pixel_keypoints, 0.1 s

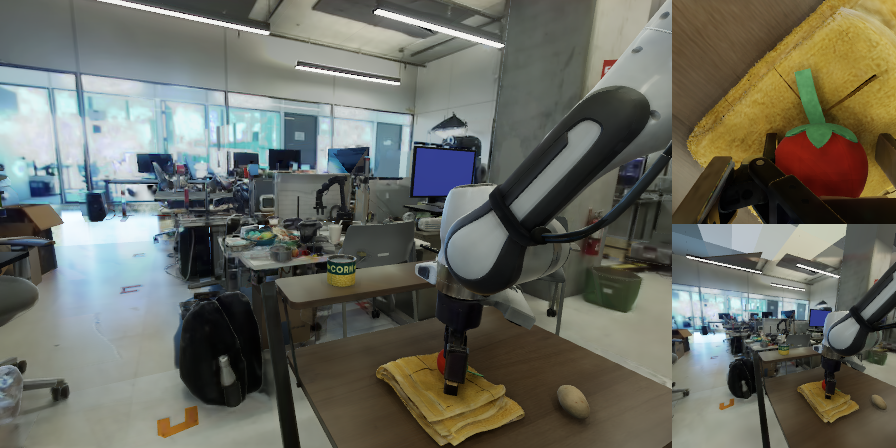R 205 277 586, -4 98 19, -32 17 -93, 72. Camera 395, 3 -98 -18

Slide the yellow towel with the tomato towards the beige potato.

R631607476622684478626728473
